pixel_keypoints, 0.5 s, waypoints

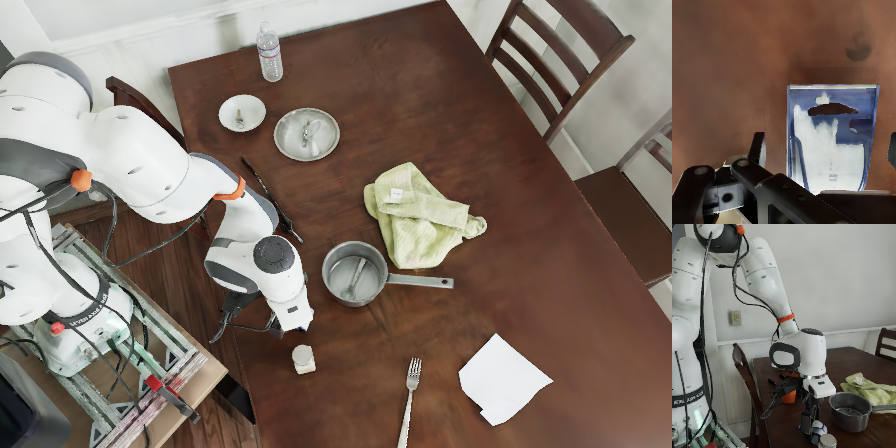R -105 208 1111, 0 46 89, 36 -83 42, 88. Camera 1123, 0 -45 -89

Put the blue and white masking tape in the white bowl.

R452609500446667499466600501
